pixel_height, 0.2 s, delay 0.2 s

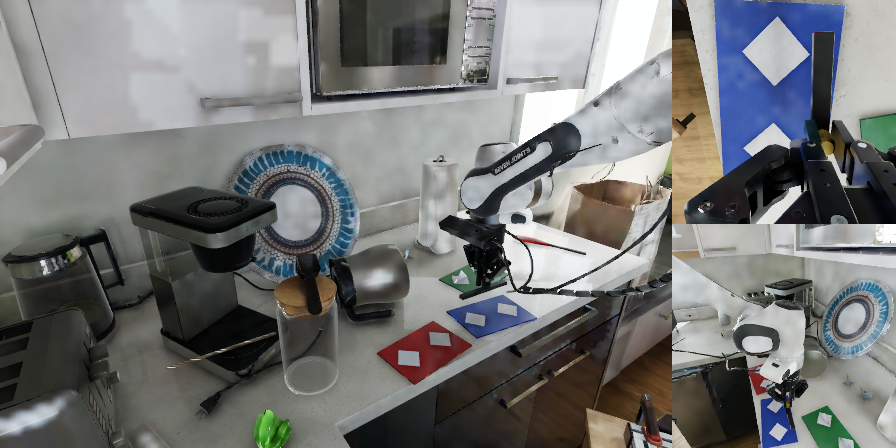R 352 503 809, 2 100 -4, -40 4 92, 16. Camera 576, -1 38 92, 100 3 0

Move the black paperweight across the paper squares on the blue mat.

R487288069504504501484
